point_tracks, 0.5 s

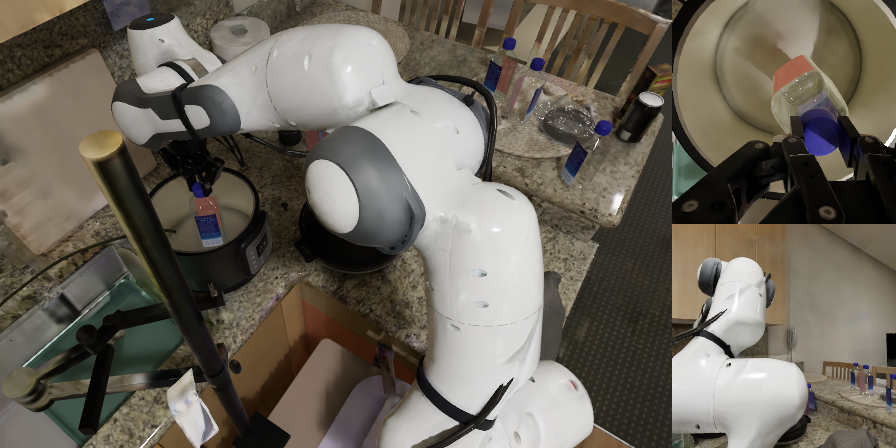R -276 -75 935, -1 65 76, 92 31 -25, 31. Camera 934, 0 -62 -79
0: (186.1, 140.8, 0.844)
1: (189.5, 183.7, 0.942)
2: (210.6, 190.9, 0.929)

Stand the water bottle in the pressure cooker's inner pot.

0: (189.6, 149.2, 0.864)
1: (200.3, 190.7, 0.961)
2: (208.5, 193.6, 0.956)
